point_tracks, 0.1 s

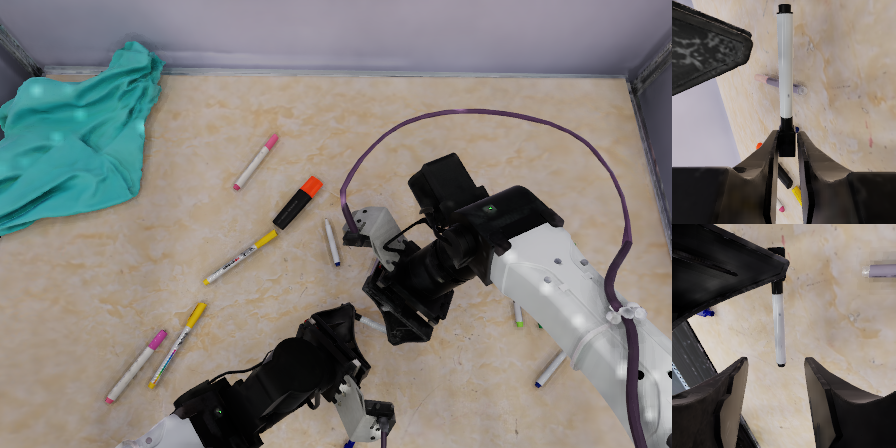R 83 128 636, -53 47 71, 40 -60 69, 48. L 16 132 664, 69 -26 67, -26 78 57, 12. Camera 747, -1 -36 -93
0: (462.7, 286.3, 0.551)
1: (390.0, 339.5, 0.612)
2: (405.9, 302.0, 0.659)
10: (281.3, 356.8, 0.584)
11: (344.4, 326.0, 0.674)
12: (350.8, 310.5, 0.655)

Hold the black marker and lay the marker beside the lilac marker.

0: (453.8, 288.7, 0.564)
1: (383.4, 341.1, 0.624)
2: (398.9, 303.7, 0.672)
10: (281.2, 356.7, 0.584)
11: (345.6, 323.1, 0.670)
12: (349.6, 313.6, 0.659)
